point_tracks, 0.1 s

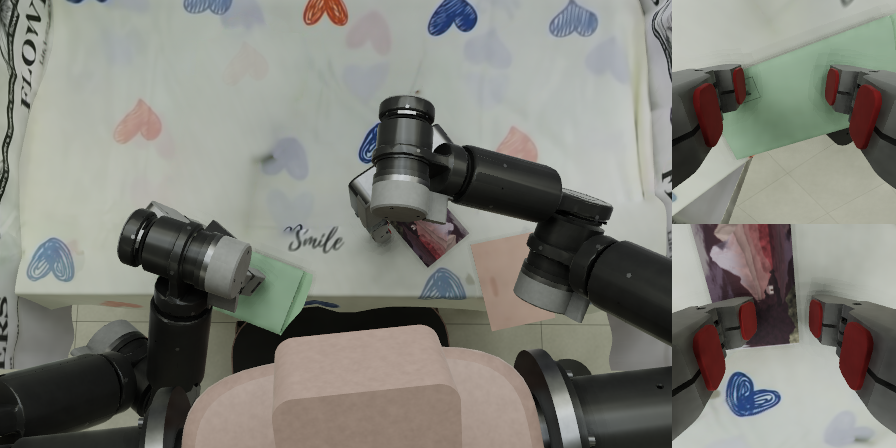R 99 -6 1186, 6 27 96, -84 54 -10, 58. L -168 57 1163, 8 10 99, 74 66 -12, 90. Camera 1173, 0 -19 -98
0: (399.3, 197.5, 1.071)
1: (417.4, 207.1, 1.190)
2: (377.3, 232.9, 1.182)
10: (211.2, 255.5, 1.044)
11: (255.1, 283.1, 1.156)
12: (204.8, 237.0, 1.170)

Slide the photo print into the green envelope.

0: (399.0, 197.8, 1.071)
1: (417.1, 207.5, 1.190)
2: (377.1, 233.3, 1.182)
10: (211.3, 255.7, 1.044)
11: (255.1, 283.2, 1.156)
12: (205.1, 237.2, 1.170)
